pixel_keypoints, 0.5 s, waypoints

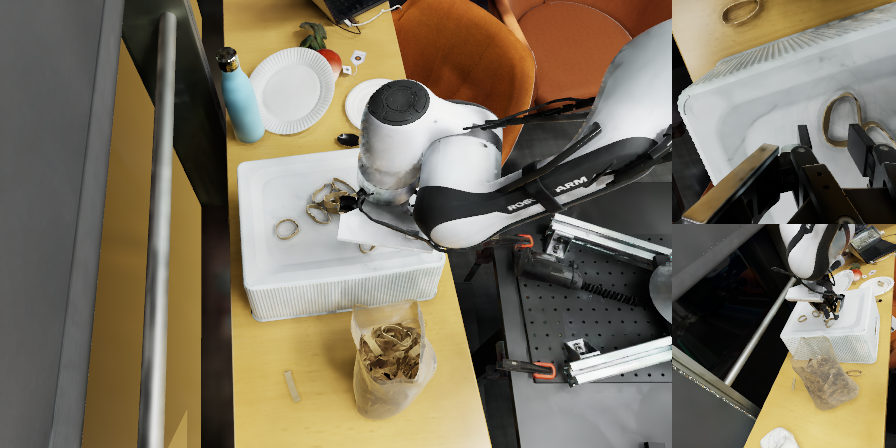R 74 14 904, 0 45 89, -99 -13 6, 34. Camera 1009, 0 -45 -89

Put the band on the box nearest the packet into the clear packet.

R545475533551525530529521528
